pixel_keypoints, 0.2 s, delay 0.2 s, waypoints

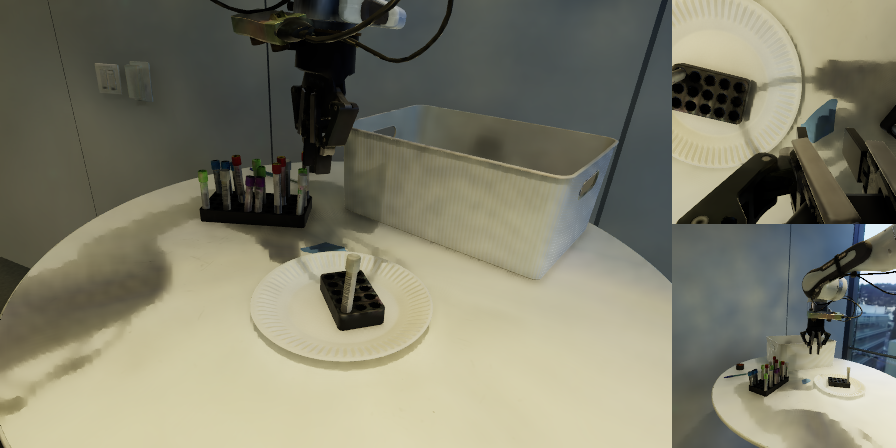R -26 -85 609, -11 91 41, -49 -40 77, 30. Camera 346, 3 -90 -44

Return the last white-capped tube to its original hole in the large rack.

R507286395504447406487428406
